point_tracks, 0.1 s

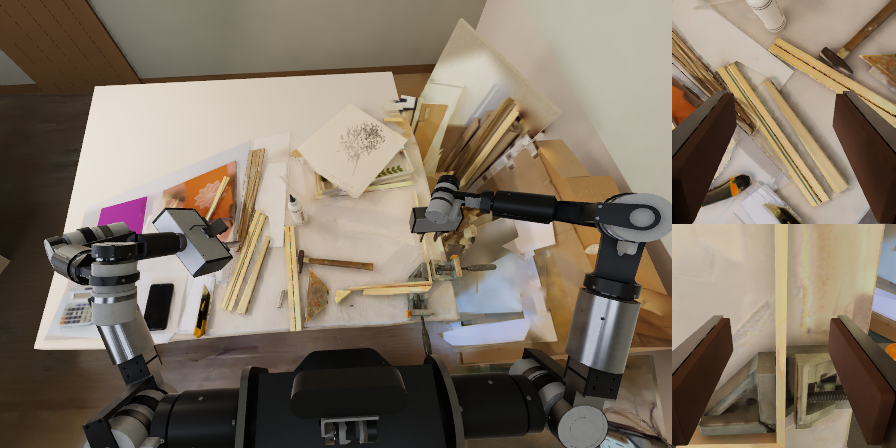R 311 49 1028, 8 51 85, 100 -5 -6, 41. L -259 31 739, 25 -3 97, 65 74 -15, 41. Camera 1038, -2 -46 -89
0: (435.0, 219.9, 0.925)
1: (418.9, 239.0, 1.030)
2: (437.1, 238.0, 1.026)
10: (195.1, 240.6, 0.623)
11: (237.1, 246.0, 0.734)
12: (222.1, 227.3, 0.743)

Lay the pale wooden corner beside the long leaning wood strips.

0: (433.5, 224.3, 0.945)
1: (419.2, 242.4, 1.049)
2: (434.2, 241.8, 1.046)
10: (195.2, 240.6, 0.623)
11: (237.0, 245.8, 0.734)
12: (222.3, 227.5, 0.743)
